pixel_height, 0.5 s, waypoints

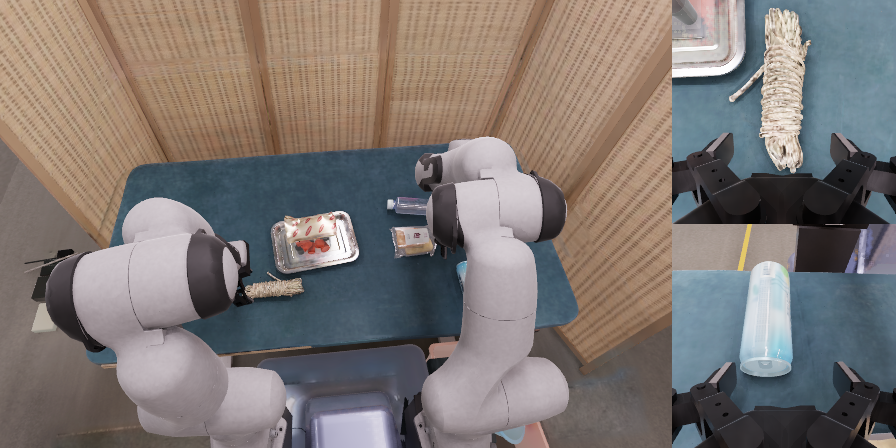R 350 1071 576, 3 72 -70, -100 -3 -7, 85. L -257 1070 483, 33 94 4, 15 -1 -99, 85. Camera 1130, -1 84 54, 100 1 0

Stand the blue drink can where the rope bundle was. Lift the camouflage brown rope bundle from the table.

R469257071499499497501 L249285065501500499501
